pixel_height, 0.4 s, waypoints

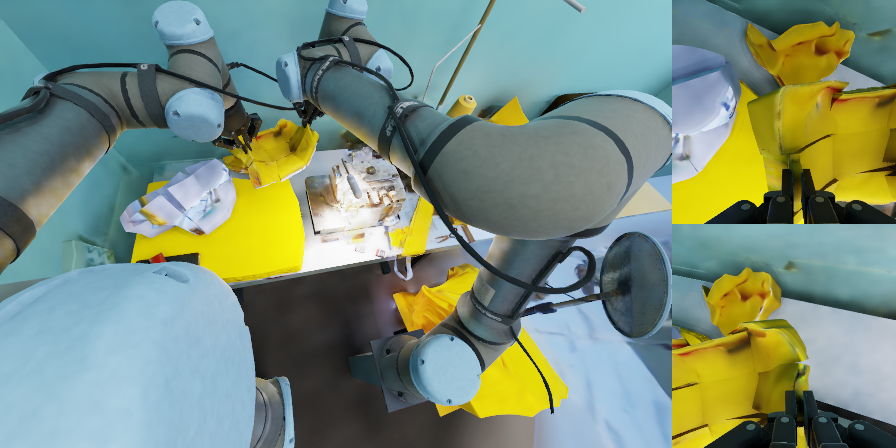R -40 488 628, -27 96 10, 87 20 46, 9. L -196 487 505, 5 97 24, 81 -18 56, 9. Camera 740, 9 86 50, 99 -10 0

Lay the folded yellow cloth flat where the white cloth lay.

R338117227502553491491 L277126228495539503491
